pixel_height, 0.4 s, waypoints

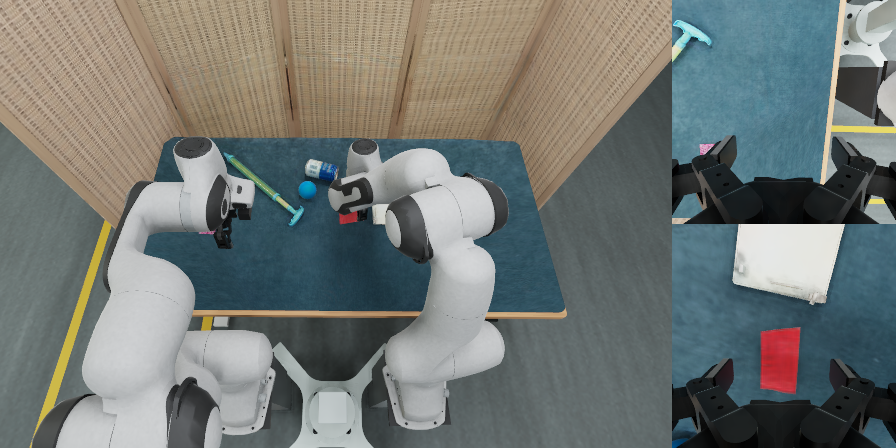R 85 1129 663, 0 100 0, 24 0 -97, 85. L -265 889 451, -1 100 -3, 2 -3 -100, 85. Camera 1193, 1 88 47, 100 -1 0

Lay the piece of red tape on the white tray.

R356208060500500500500
